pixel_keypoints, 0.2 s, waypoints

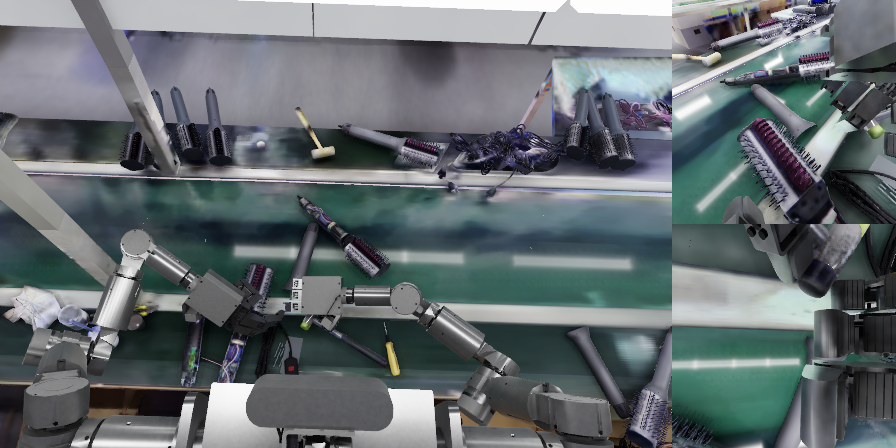R -64 233 1207, 0 40 92, 84 49 -22, 11, tips -59 -73 131, -64 -105 128, -31 -90 87, -6 -90 65. L -240 187 1114, 8 -13 99, 97 24 -4, 128, tips -62 48 146, -94 191 126, -74 219 119, -11 105 33. Camera 1227, 2 -48 -87

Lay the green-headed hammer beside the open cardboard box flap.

R475610499473622499481629500t500500500i500500500r500500499 L392632500433618500380599500t500500500i500499500m500500500r500500500
